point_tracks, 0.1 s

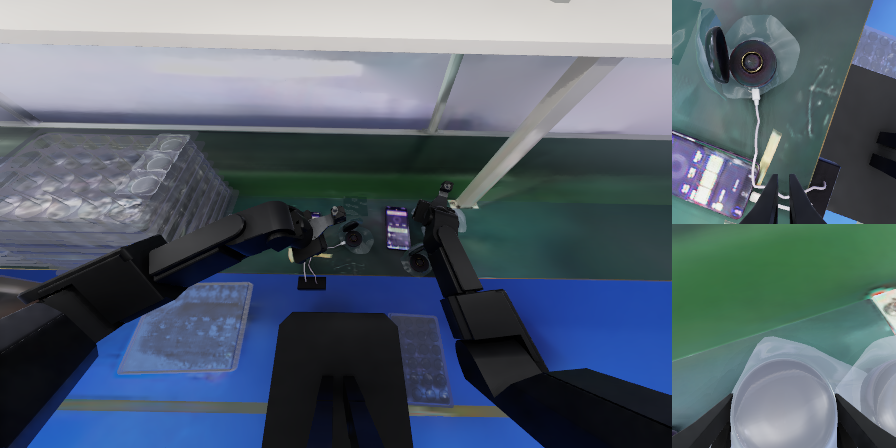R 322 -49 659, 25 -26 93, 94 31 -16, 56. L -34 52 473, 42 30 85, 33 83 -46, 6. Base. Camera 569, 1 -49 -87
0: (436.4, 218.1, 0.547)
1: (416.8, 206.9, 0.666)
2: (438.9, 213.3, 0.653)
10: (293.2, 231.7, 0.371)
11: (324.2, 249.2, 0.467)
12: (321.2, 240.0, 0.479)
base: (0.000, 0.000, 0.000)

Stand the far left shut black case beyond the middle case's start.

0: (437.0, 215.9, 0.539)
1: (417.4, 205.5, 0.656)
2: (436.0, 210.5, 0.647)
10: (293.3, 231.8, 0.371)
11: (324.3, 249.3, 0.467)
12: (321.2, 240.0, 0.479)
